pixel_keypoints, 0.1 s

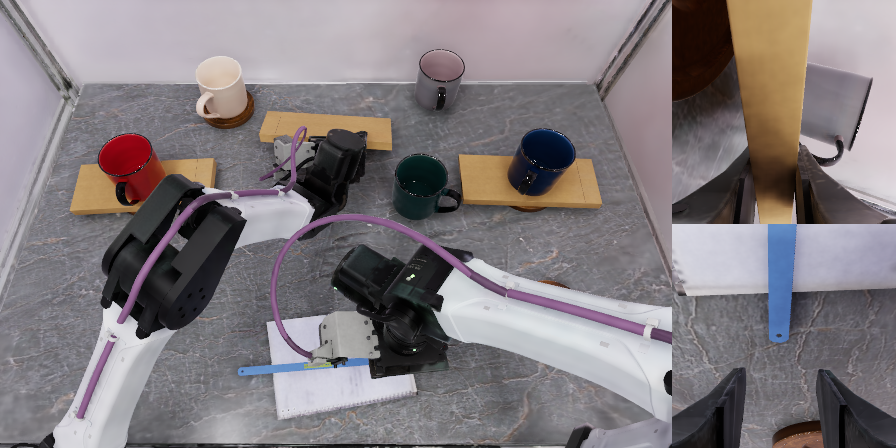R 125 178 659, 2 49 87, -11 -87 49, 36. L 42 -153 848, 9 -61 78, 4 -78 -62, 16. Camera 718, -1 -49 -87

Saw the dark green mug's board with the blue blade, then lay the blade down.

L519430512522355499521391512
